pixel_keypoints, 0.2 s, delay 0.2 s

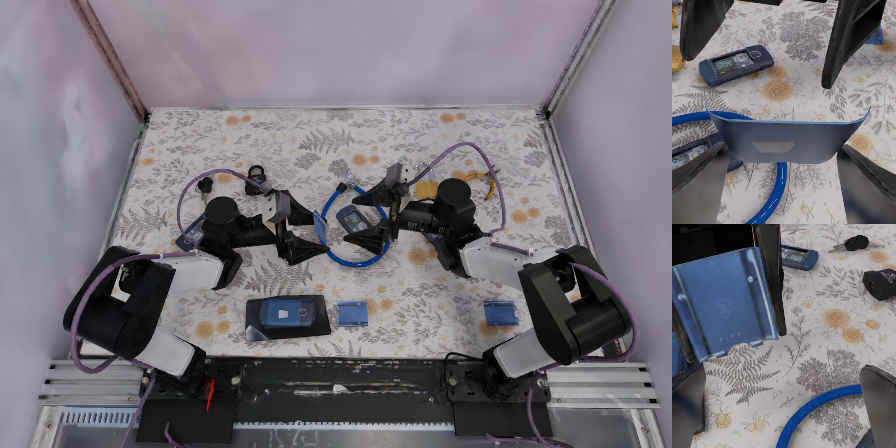R 36 -12 881, -98 -15 13, 20 -82 53, 84. L -27 19 887, 99 -11 5, 11 85 -52, 58. Camera 950, -2 -50 -86

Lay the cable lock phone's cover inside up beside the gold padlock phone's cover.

R563491485503534463499460465 L427524500487527512486502488
